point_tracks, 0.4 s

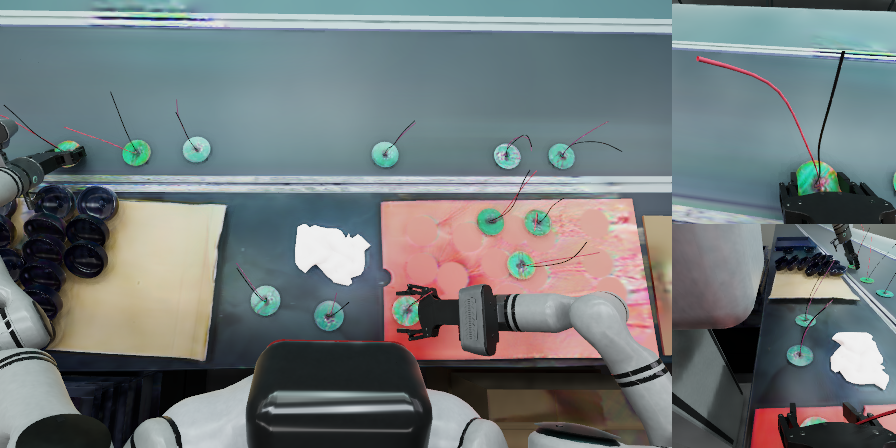R 131 166 782, -71 14 69, 1 -98 21, 64. L -570 -149 870, -10 -41 91, 99 -11 5, 56. Camera 863, 3 -21 -98
0: (464.2, 312.3, 0.700)
1: (406.0, 334.8, 0.774)
2: (404.9, 289.5, 0.791)
10: (31.9, 169.6, 0.761)
11: (83.1, 151.3, 0.872)
12: (45.9, 155.1, 0.868)

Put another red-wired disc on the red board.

0: (464.1, 312.2, 0.700)
1: (405.9, 334.8, 0.774)
2: (404.9, 289.3, 0.791)
10: (23.6, 166.7, 0.730)
11: (72.6, 149.1, 0.841)
12: (46.4, 151.1, 0.838)
